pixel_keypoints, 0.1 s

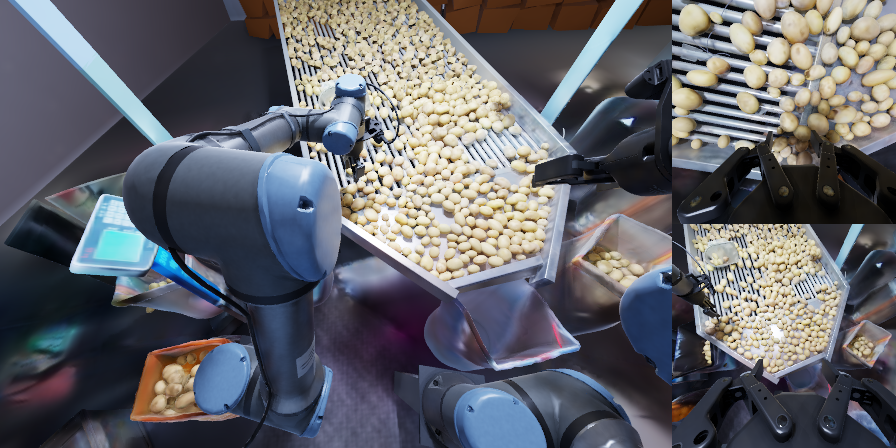R 374 -66 389, 14 2 99, 99 9 -15, 88. L 57 -180 839, 8 49 87, 40 78 -48, 61. Camera 755, -7 -49 -87

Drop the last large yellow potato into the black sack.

L514400549521449540510424544
